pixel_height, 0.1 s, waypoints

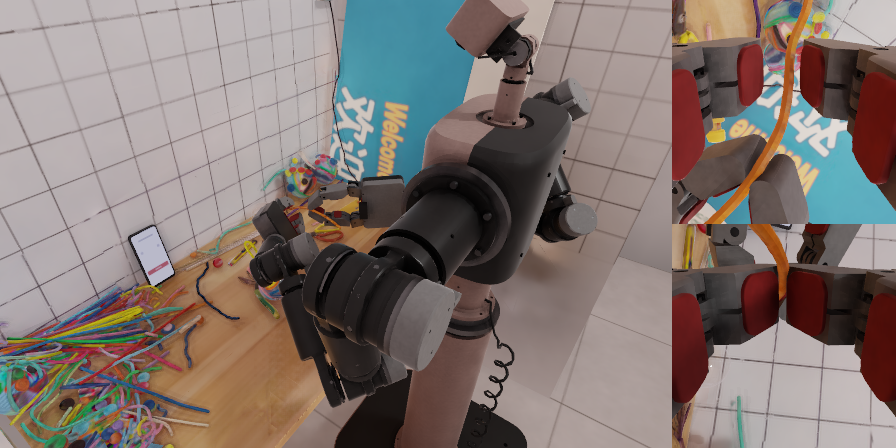R -77 613 977, -100 8 1, -8 -100 -3, 7. L -124 639 1001, 4 29 96, -47 -84 27, 30. Camera 788, 0 56 83, 100 0 0

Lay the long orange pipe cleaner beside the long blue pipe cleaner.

R308208174500500500500 L293210151501499501499
